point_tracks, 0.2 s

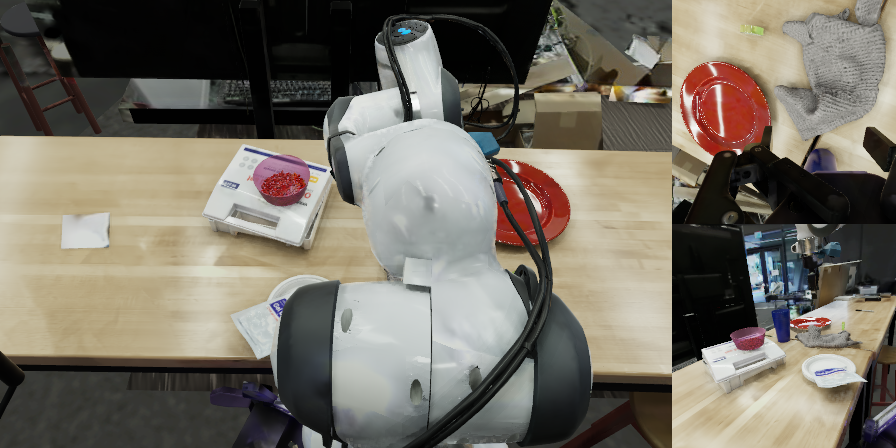R 181 -61 948, 28 55 78, -91 41 4, 88. Camera 908, 0 -63 -78
0: (426.5, 145.7, 0.854)
1: (464.0, 177.7, 0.946)
2: (409.0, 202.5, 0.950)

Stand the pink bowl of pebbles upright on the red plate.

0: (337.7, 130.0, 0.897)
1: (370.9, 151.3, 1.010)
2: (331.5, 189.0, 0.987)
